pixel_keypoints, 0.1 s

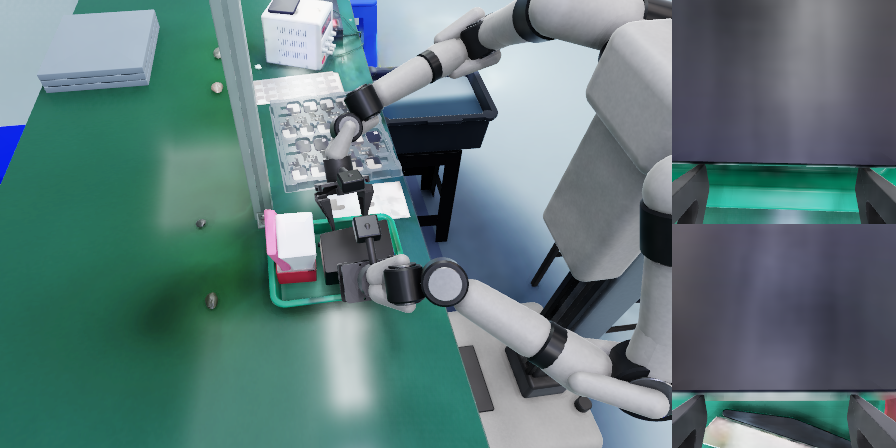R 26 -1 964, 19 97 15, -96 21 -17, 63. L 55 96 890, -10 2 100, 99 -14 10, 64. Camera 834, 0 -63 -78

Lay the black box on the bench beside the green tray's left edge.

R504413487537494487495510484 L541577494550561495508571496
